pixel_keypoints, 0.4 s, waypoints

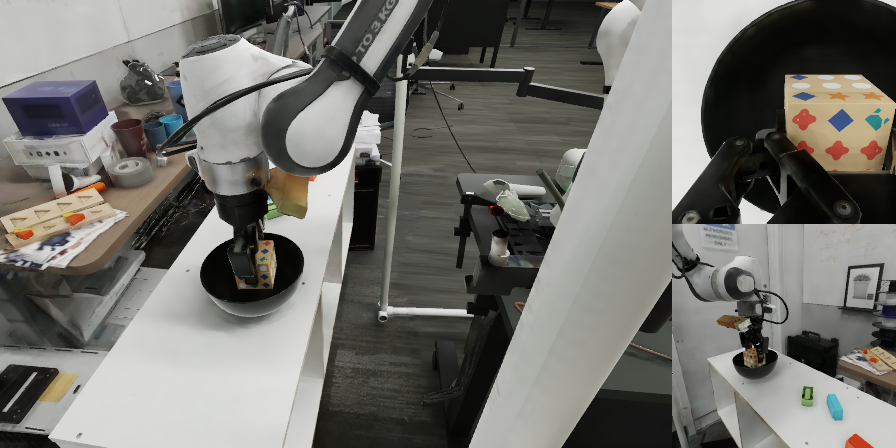R -136 72 625, 2 79 61, 0 61 -79, 59. Camera 497, 0 -80 -60

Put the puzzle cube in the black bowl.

R409496528422567499418591551
